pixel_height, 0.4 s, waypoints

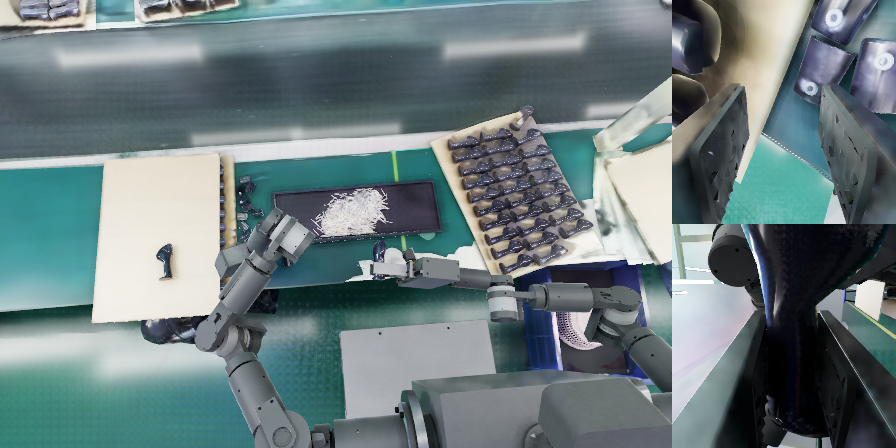R 95 945 161, -98 -19 6, -19 98 1, 17. L -242 1104 180, -38 90 -20, 81 43 41, 29. Camera 1139, 0 96 27, 100 0 0

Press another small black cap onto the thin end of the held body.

R377269194500500500483 L241273034500500500499
